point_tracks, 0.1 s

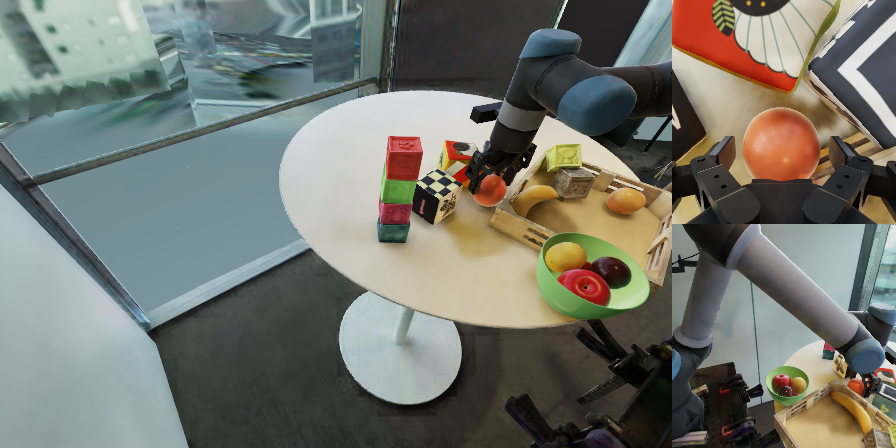R 343 -85 723, 0 70 72, 94 -24 24, 82. Camera 507, 0 -70 -72
0: (511.1, 137.8, 0.637)
1: (470.6, 190.6, 0.711)
2: (508.8, 181.0, 0.735)

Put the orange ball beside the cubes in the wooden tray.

0: (510.1, 141.5, 0.641)
1: (477.6, 191.7, 0.719)
2: (500.8, 185.8, 0.734)
